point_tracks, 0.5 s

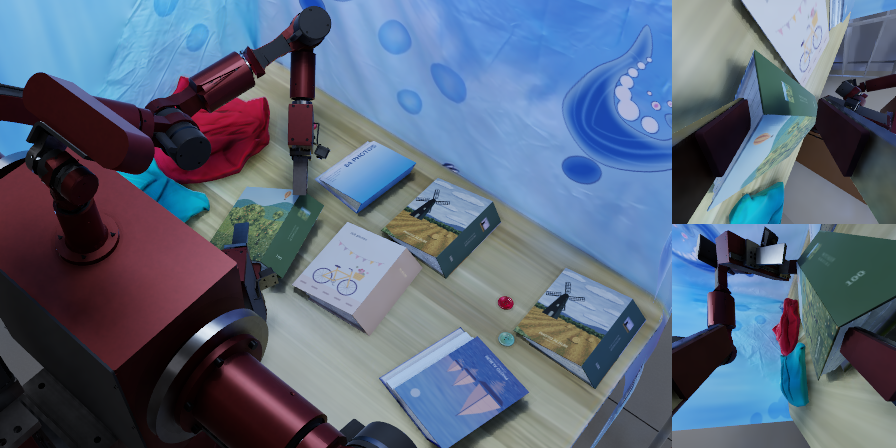R -152 44 1480, -1 -70 71, 15 71 69, 92. L -66 -65 1588, -2 100 -1, 1 -1 -100, 52. Camera 1300, 0 -61 -79
0: (242.9, 303.1, 1.394)
1: (240.7, 226.9, 1.441)
2: (254.8, 271.5, 1.519)
10: (301.7, 124.1, 1.589)
11: (299.6, 187.9, 1.552)
12: (300.7, 189.8, 1.624)

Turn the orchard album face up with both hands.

0: (222.9, 296.8, 1.373)
1: (217.4, 218.6, 1.413)
2: (253.9, 256.9, 1.485)
10: (297.3, 105.8, 1.568)
11: (287.2, 165.9, 1.517)
12: (300.6, 174.2, 1.584)
